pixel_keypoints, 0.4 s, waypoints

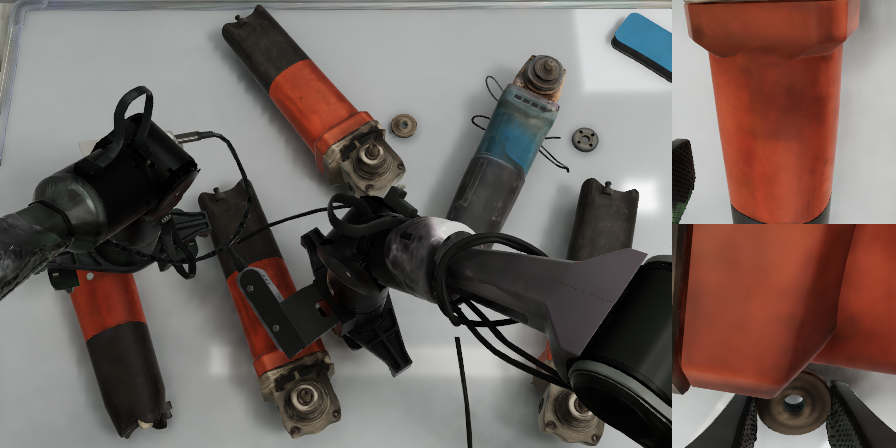R 14 102 880, -4 39 92, -55 -78 30, 30. L -220 43 835, -33 40 85, 88 -20 43, 86. Camera 886, -1 -37 -93

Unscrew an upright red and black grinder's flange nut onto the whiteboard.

R522596509532686505499614510 L292495498330550499221589495
